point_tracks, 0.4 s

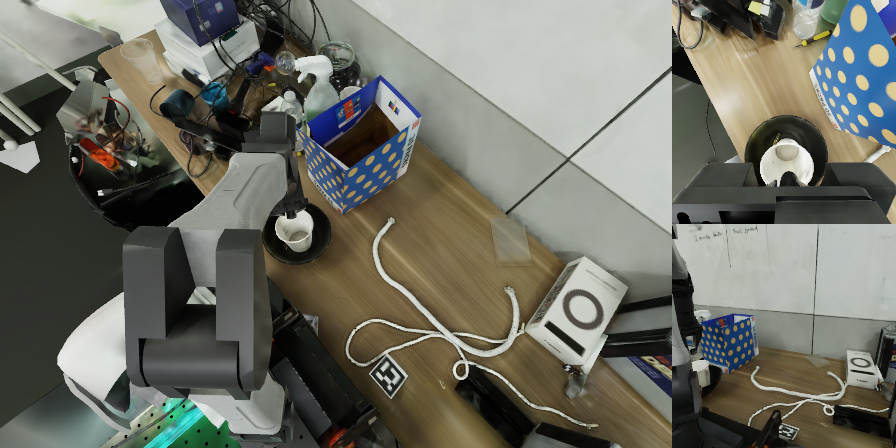R -101 -26 668, -9 5 100, 97 -20 9, 20. Camera 784, 0 -41 -91
0: (284.8, 205.9, 0.549)
1: (279.8, 213.8, 0.666)
2: (298.5, 210.0, 0.670)

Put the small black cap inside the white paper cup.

0: (291.0, 218.7, 0.622)
1: (287.1, 223.3, 0.740)
2: (301.4, 220.5, 0.743)
